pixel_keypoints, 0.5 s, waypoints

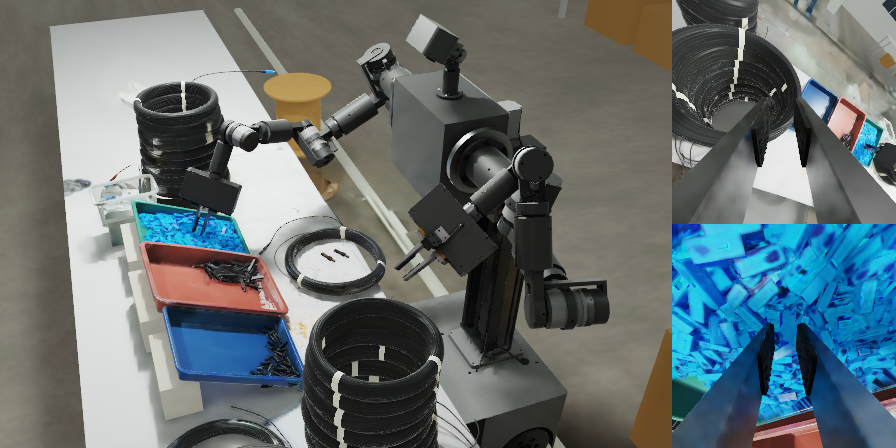R -393 14 2097, -33 91 25, 94 34 1, 17. L 132 87 1386, -73 66 17, -59 -74 32, 18. Camera 1274, 0 -83 -56

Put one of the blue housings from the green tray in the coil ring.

R376451501356504501371512501 L617507500564559499574578501
